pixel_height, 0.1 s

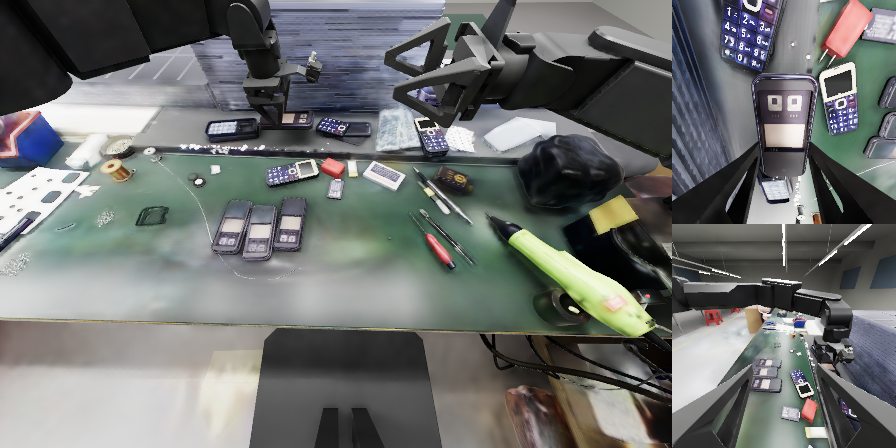R 76 135 290, -100 0 -2, -2 -1 100, 76. L -128 292 445, 5 100 0, -5 1 -100, 53. Base. Camera 382, 0 87 50, 100 1 0

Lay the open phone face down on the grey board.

R402072246500501500501 L278122078498500503460 B500500500
